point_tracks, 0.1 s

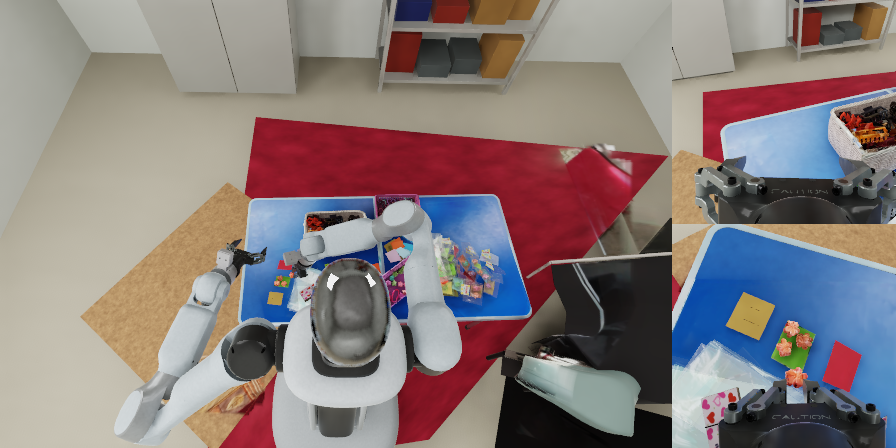R -173 208 1431, -34 44 83, -29 -89 36, 18. L -303 72 1297, 23 -41 88, 95 28 -12, 101. Camera 1432, 2 -46 -89
0: (301.2, 264.7, 1.331)
1: (294.9, 279.2, 1.424)
2: (292.6, 270.5, 1.437)
10: (239.0, 259.4, 1.191)
11: (269.5, 248.0, 1.290)
12: (239.3, 238.6, 1.304)

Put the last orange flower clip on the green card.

0: (299.3, 264.6, 1.335)
1: (292.5, 277.5, 1.431)
2: (291.0, 271.9, 1.439)
